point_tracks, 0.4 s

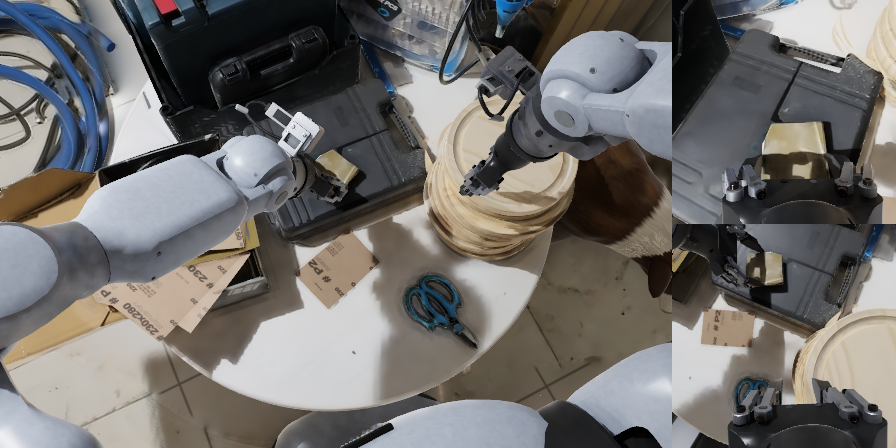R 193 -58 845, -18 25 95, 67 -68 31, 34. L -13 -87 1031, 32 -8 95, 76 61 -21, 72. Camera 1021, 0 -33 -94
0: (510.0, 152.8, 0.731)
1: (459.8, 196.1, 0.836)
2: (482.4, 171.1, 0.853)
10: (303.1, 173.9, 0.918)
11: (348.7, 190.1, 1.022)
12: (308.6, 158.6, 1.041)

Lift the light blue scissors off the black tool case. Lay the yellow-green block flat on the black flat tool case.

0: (505.8, 192.0, 0.723)
1: (460.2, 237.9, 0.827)
2: (489.0, 207.0, 0.846)
10: (303.4, 172.5, 0.929)
11: (339.5, 181.5, 1.037)
12: (317.6, 164.4, 1.048)
